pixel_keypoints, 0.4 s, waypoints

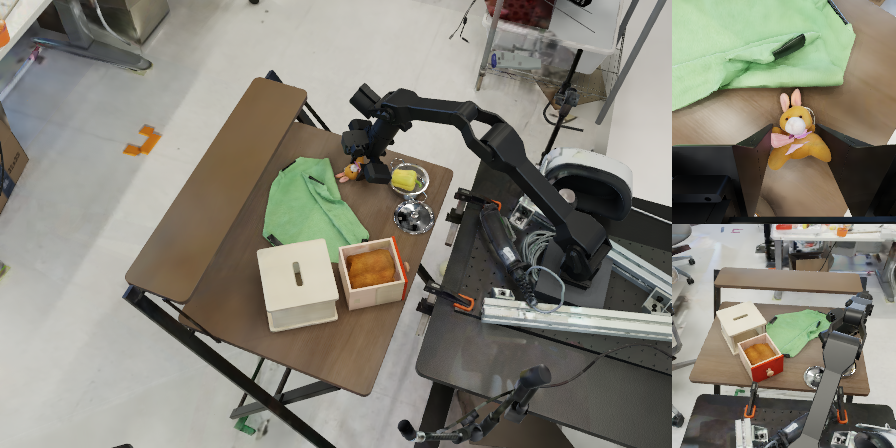R 53 -135 1601, -41 58 71, -24 -82 53, 46. Camera 1297, 0 -54 -84

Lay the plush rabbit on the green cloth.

R534358453514423456509395454
